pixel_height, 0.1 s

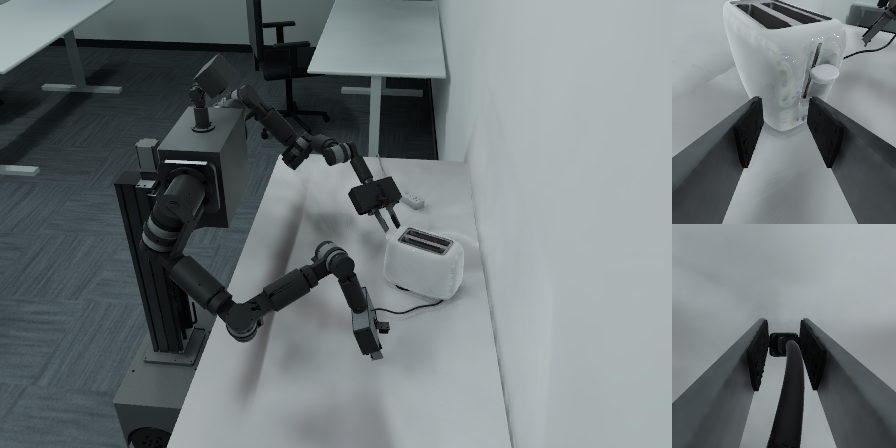R 108 1194 1150, 31 95 0, 3 -1 -100, 24. L 180 1127 1639, 43 54 -73, -86 -1 -51, 37. Camera 1262, 0 56 83, 100 0 0

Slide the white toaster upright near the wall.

R377351068500500500476 L391230119500500500499
